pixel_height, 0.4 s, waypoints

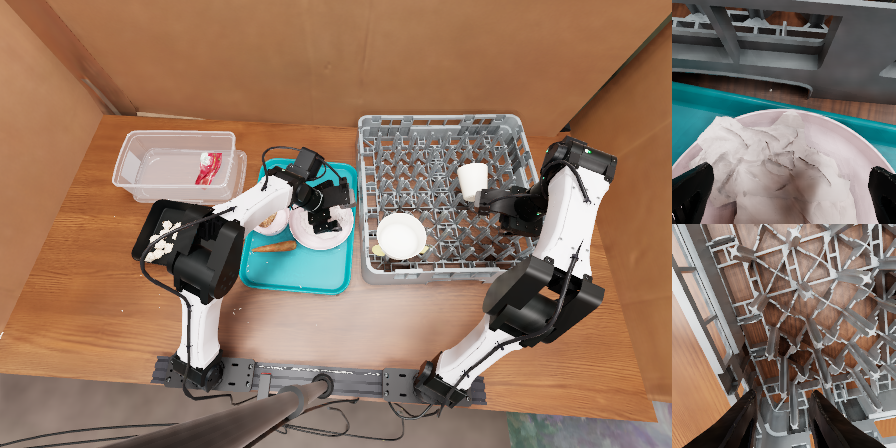R 388 682 289, -4 100 0, 26 1 97, 28. L 6 807 380, 57 82 4, 9 -2 -100, 88. Camera 872, 0 92 40, 100 -1 0

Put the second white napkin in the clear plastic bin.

R504227190500500500499 L336221024499503500501
